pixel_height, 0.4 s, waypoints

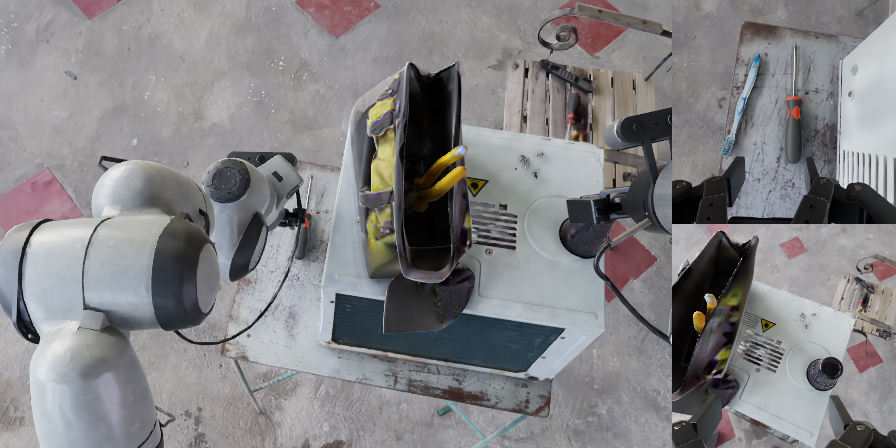R 334 823 401, -12 89 44, 97 2 24, 88. L -110 1281 573, 14 96 25, 99 -12 -10, 53. Camera 1438, 0 91 41, 100 0 0

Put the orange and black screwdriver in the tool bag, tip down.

R607198616500500500500 L294229088497500499499
